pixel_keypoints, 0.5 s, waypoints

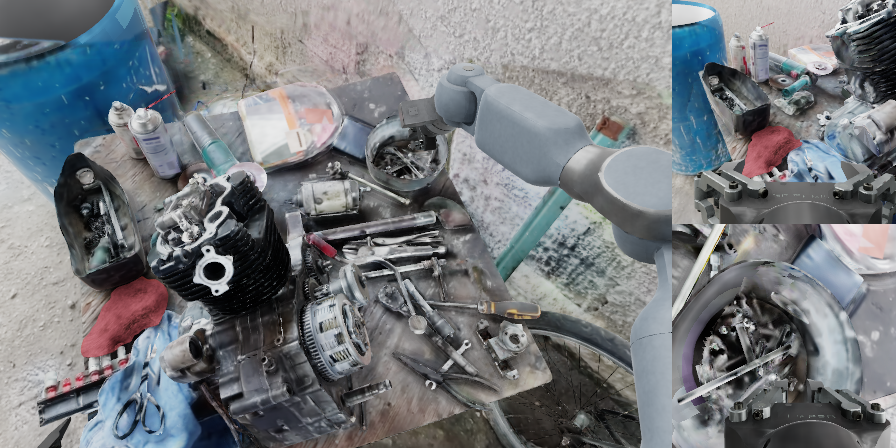R 173 -188 1087, -14 10 99, -17 -98 7, 20. L -398 245 626, 18 -40 90, 98 17 -12, 103. Camera 901, 0 -49 -87

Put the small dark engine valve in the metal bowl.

R596350475579390478576359479
